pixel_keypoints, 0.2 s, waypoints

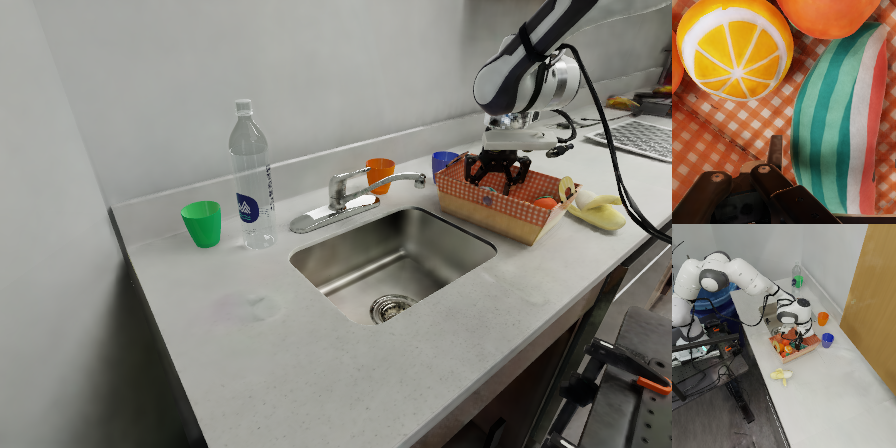R 369 -68 881, 2 87 50, -99 -5 12, 67. Camera 431, -1 -86 -51

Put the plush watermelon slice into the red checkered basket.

R671339453683419456635416459
